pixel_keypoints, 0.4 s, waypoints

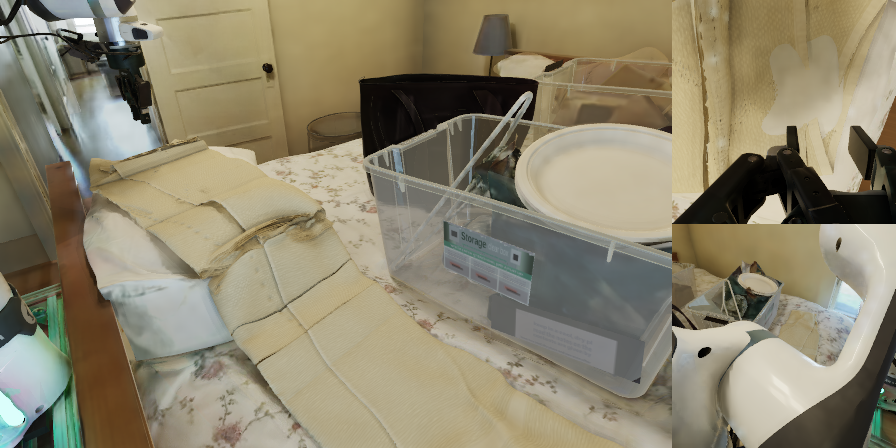R -465 -255 1008, 3 86 50, -70 -34 63, 42. Camera 539, -4 -86 -51

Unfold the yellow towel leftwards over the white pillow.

done
